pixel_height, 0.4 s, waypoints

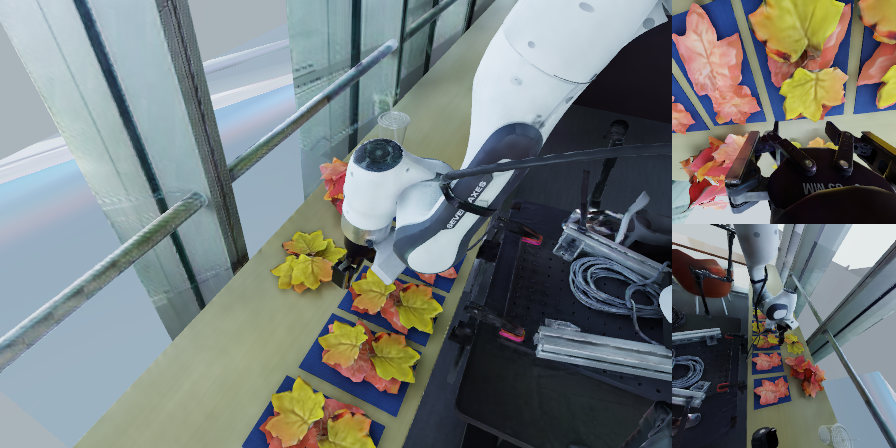R 45 645 547, -5 98 19, -64 11 -76, 81. Camera 682, 0 68 73, 100 0 0

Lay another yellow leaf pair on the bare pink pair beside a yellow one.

R347254093496474494509
